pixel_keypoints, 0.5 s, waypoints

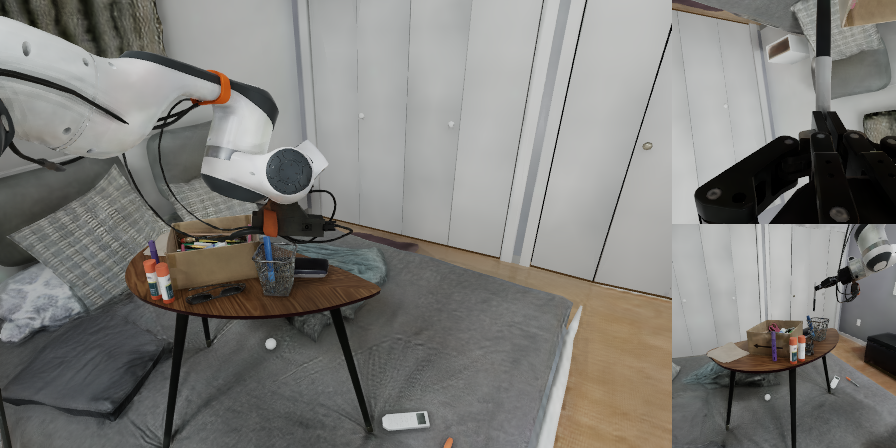R -127 -82 935, -16 -1 99, -99 -4 -16, 7. Camera 567, -2 -91 -41

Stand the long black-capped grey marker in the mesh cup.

R450488537451493531444492532
